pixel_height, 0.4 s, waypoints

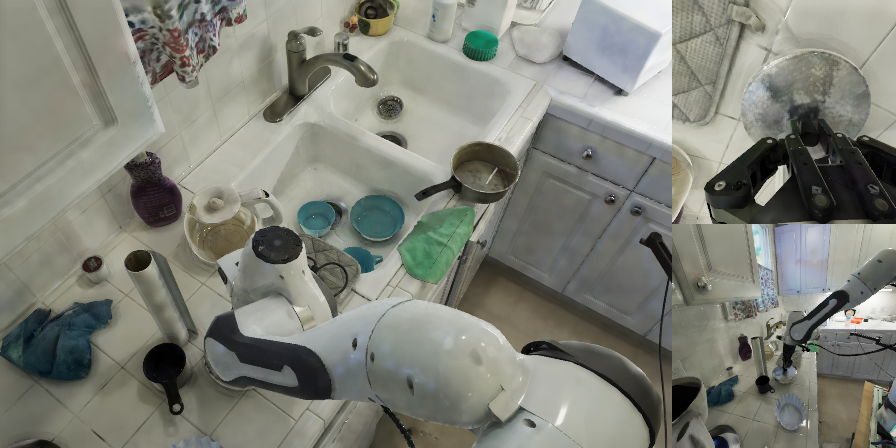R -167 948 419, -25 97 2, -14 -1 -99, 21. Camera 1215, 0 81 59, 100 0 0

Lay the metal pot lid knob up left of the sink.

R247345253501496498479
